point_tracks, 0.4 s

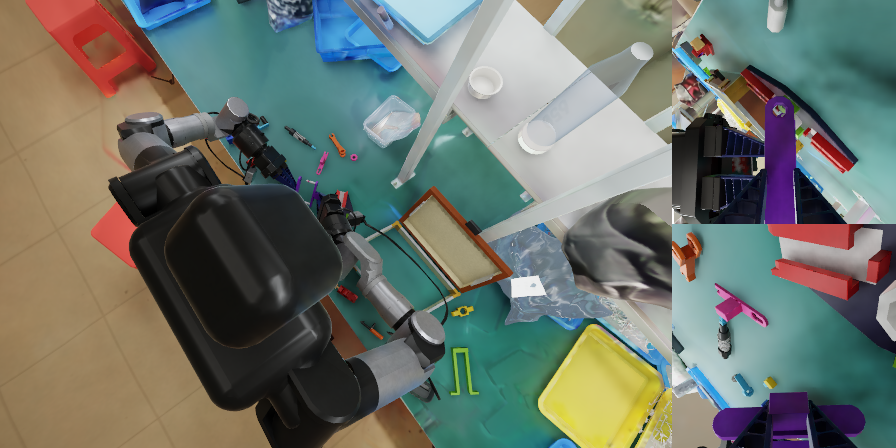R -53 -86 1020, -21 -59 78, -26 80 54, 22. L -136 -120 1022, 62 73 30, 18 -50 85, 18. Camera 1044, 0 -23 -97
0: (326.7, 218.9, 0.927)
1: (321.3, 191.9, 1.009)
2: (318.3, 202.9, 1.032)
10: (269.0, 157.9, 0.986)
11: (295.9, 184.8, 1.038)
12: (292.4, 189.5, 1.005)

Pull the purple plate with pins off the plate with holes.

0: (326.5, 218.9, 0.926)
1: (320.2, 194.8, 1.014)
2: (318.7, 200.0, 1.025)
10: (266.6, 156.2, 0.984)
11: (292.9, 184.2, 1.028)
12: (291.1, 186.7, 1.011)
